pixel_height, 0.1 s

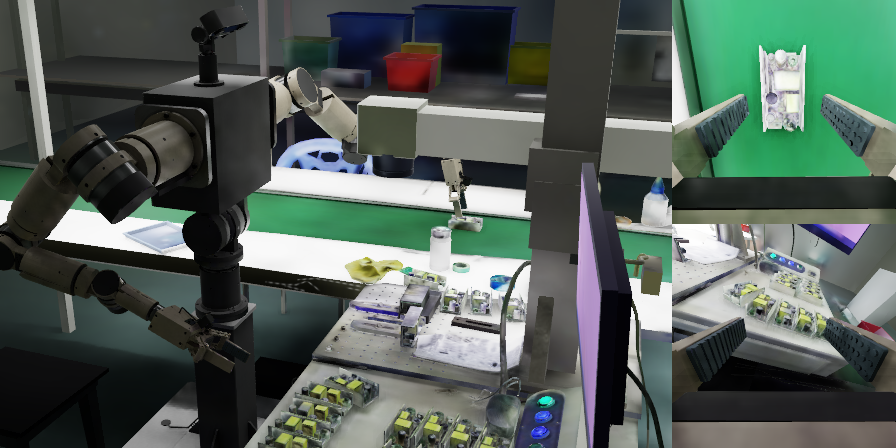R -180 756 1301, 87 38 -33, -22 -29 -93, 76. L 397 812 2335, 24 97 -8, -34 0 -94, 72. Camera 833, 0 34 94, 100 0 0

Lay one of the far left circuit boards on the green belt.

L465200063499504499501
